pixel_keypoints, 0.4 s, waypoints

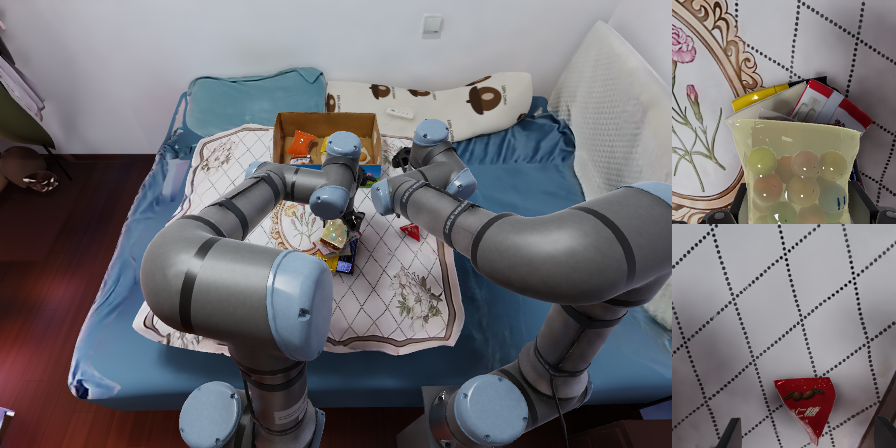R 221 -37 1113, 2 55 84, 94 -29 16, 88. L 4 15 1068, -4 60 80, 91 36 -22, 69. Camera 988, -1 -56 -83

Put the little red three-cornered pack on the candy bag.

R581443500559489501590475499 L504459479519511479483490483
